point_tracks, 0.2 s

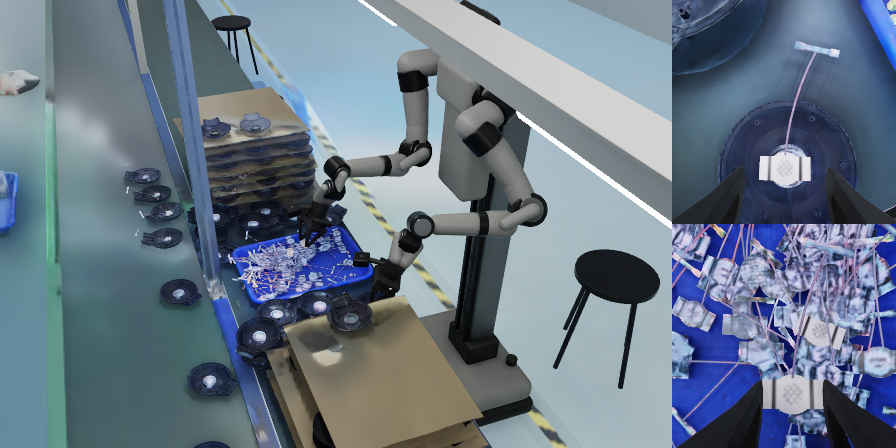R -94 50 2007, -38 87 32, -49 -48 73, 38. L 106 195 1821, -44 71 55, 13 -56 82, 50. Base. Camera 1245, 0 -83 -56
0: (320.0, 205.7, 1.969)
1: (309.6, 245.2, 1.986)
2: (300.8, 235.7, 2.028)
10: (395.8, 265.5, 1.754)
11: (375.6, 286.8, 1.850)
12: (373.6, 303.2, 1.793)
base: (0.000, 0.000, 0.000)

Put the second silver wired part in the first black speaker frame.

0: (321.2, 199.6, 1.984)
1: (307.8, 235.9, 2.013)
2: (304.6, 232.7, 2.027)
10: (398.0, 266.4, 1.755)
11: (378.1, 287.8, 1.851)
12: (376.3, 304.4, 1.793)
base: (0.000, 0.000, 0.001)
